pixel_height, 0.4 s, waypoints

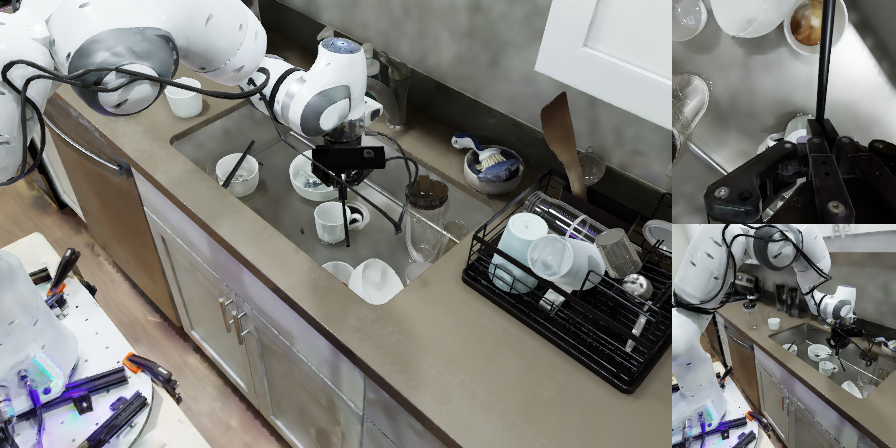R 3 838 910, 0 100 2, -100 0 -5, 6. Camera 887, -1 72 70, 100 1 0

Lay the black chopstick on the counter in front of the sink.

R287225054506441503494
